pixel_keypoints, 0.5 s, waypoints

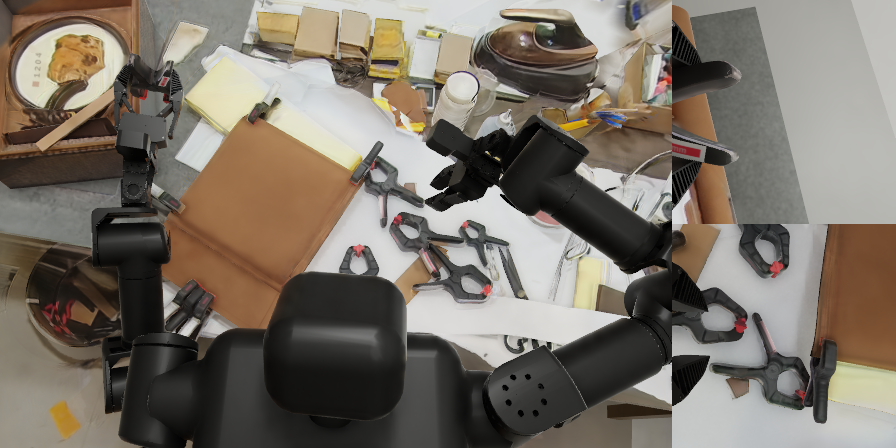R 200 -60 1109, -40 25 88, 35 -85 40, 36. L -335 -285 1004, 9 -99 13, 97 12 22, 66. Camera 1167, 1 -36 -93

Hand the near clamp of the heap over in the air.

R633451546597495546605457544 L290336490312248504270250515
